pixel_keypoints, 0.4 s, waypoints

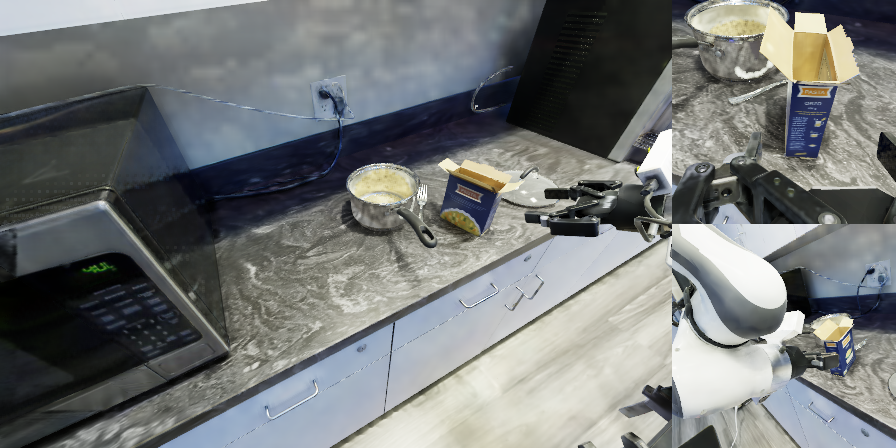R 382 -37 519, -56 -10 83, 74 -52 43, 88. Camera 474, -9 -74 -67

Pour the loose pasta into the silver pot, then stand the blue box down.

R776474520677488519703451517
